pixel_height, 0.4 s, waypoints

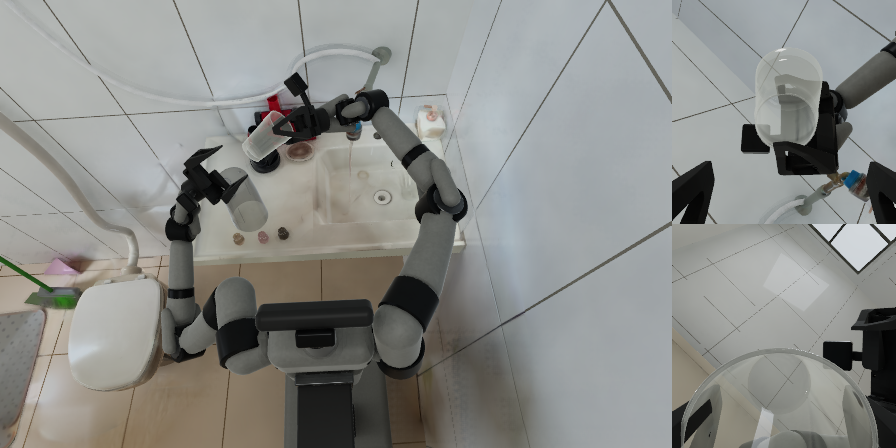R -153 605 546, -80 -29 -53, -55 71 44, 65. L -251 659 505, 83 -52 20, 55 70 -45, 80. Camera 1028, -2 88 47, 100 2 0

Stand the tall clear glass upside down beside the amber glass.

R270133421499500501459 L231163370500500499502
